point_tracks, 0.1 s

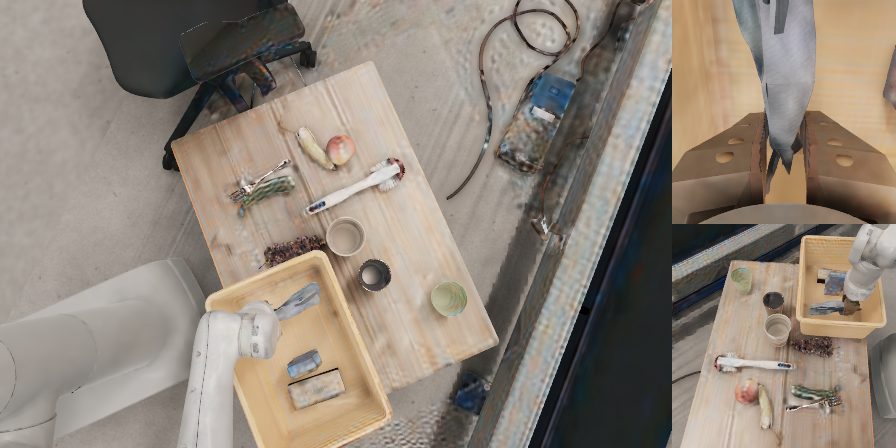R -154 218 988, 0 12 99, 43 90 -10, 24. Camera 1085, 1 -12 -99
0: (259.6, 325.6, 0.868)
1: (264.8, 310.6, 0.990)
2: (272.7, 328.2, 0.985)

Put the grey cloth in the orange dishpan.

0: (260.7, 323.9, 0.909)
1: (266.9, 314.3, 1.029)
2: (270.4, 322.0, 1.027)
